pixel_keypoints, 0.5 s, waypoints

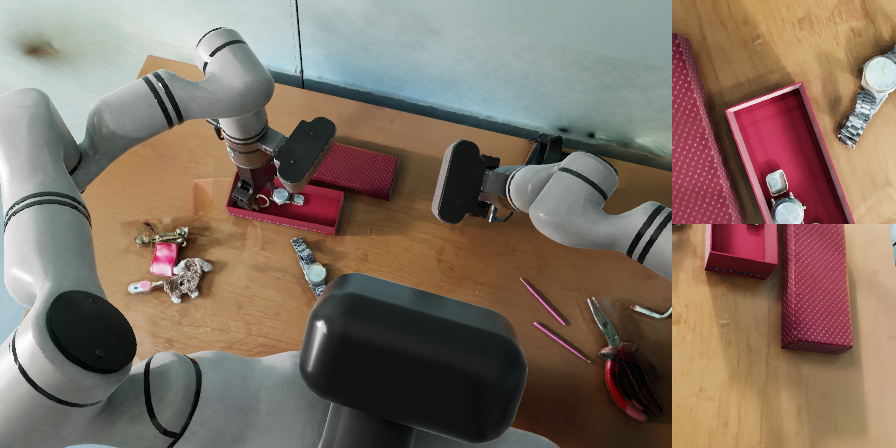R 199 -57 1002, -14 -8 99, 22 -98 -5, 23. L -112 -48 1015, 0 37 93, -53 79 -32, 33. Camera 1010, 0 -37 -93

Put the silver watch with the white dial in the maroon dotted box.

R664446500630462500637424500 L453430474437497479480470474
